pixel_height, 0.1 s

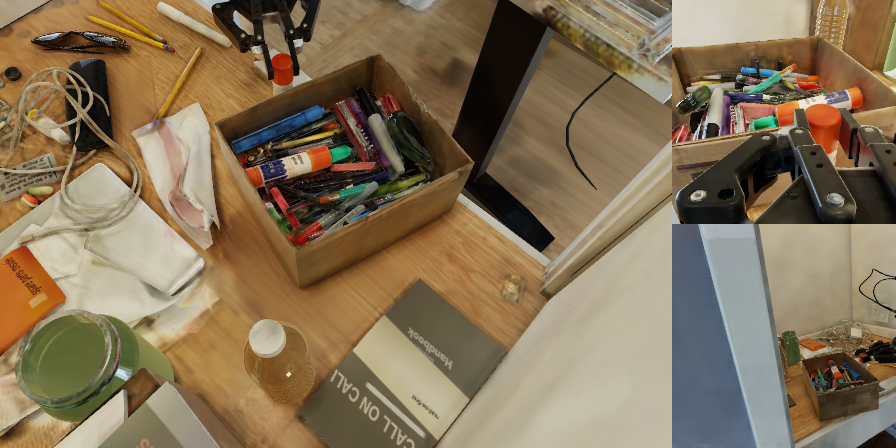R -66 450 438, 23 26 -94, -97 -2 -25, 27. Camera 572, 0 89 45, 100 0 0

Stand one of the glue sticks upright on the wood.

R283071107501502497473
